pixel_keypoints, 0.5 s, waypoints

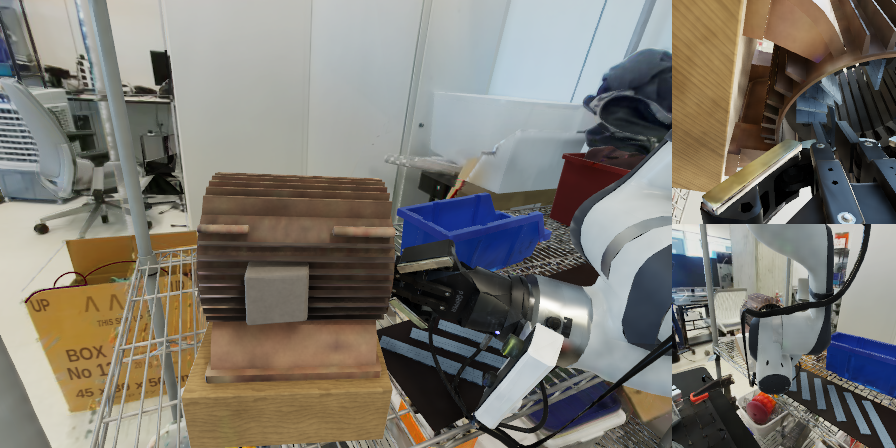R 44 54 400, -94 -24 22, 4 -76 -65, 15. Camera 365, 7 -91 -42

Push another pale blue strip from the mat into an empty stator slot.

R651611507547587514550555509
